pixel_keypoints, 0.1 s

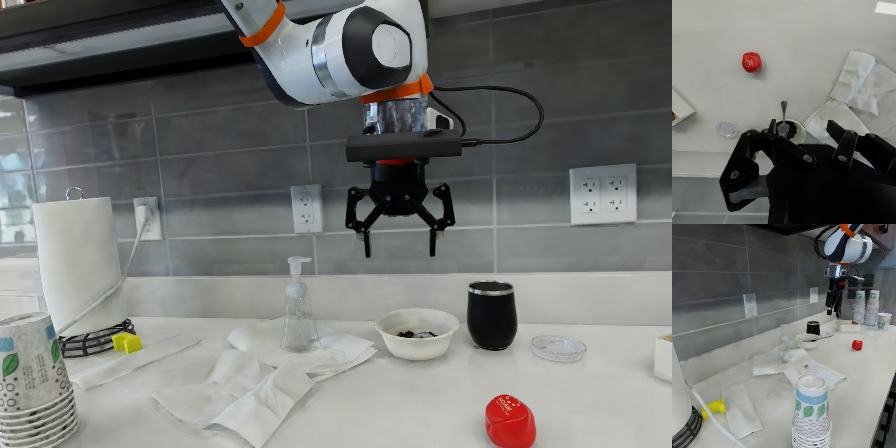R 93 48 589, 6 98 17, -98 3 18, 84. Camera 328, -7 -99 -11

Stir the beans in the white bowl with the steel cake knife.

R576429522615546531544550523
